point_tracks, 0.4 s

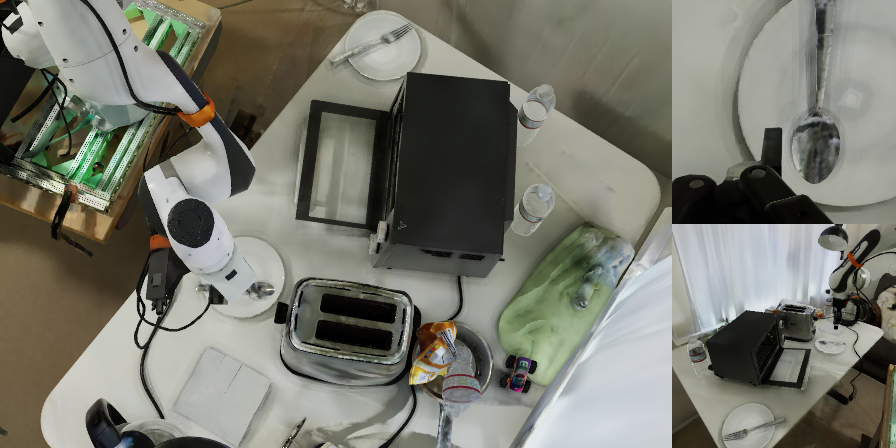R -208 100 1350, 0 30 95, 2 -95 30, 60. Camera 1449, 0 -31 -95
0: (215.7, 261.2, 1.236)
1: (224.5, 297.6, 1.339)
2: (227.3, 256.6, 1.362)

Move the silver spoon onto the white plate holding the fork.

0: (219.7, 267.0, 1.277)
1: (227.9, 299.2, 1.381)
2: (230.9, 264.7, 1.402)
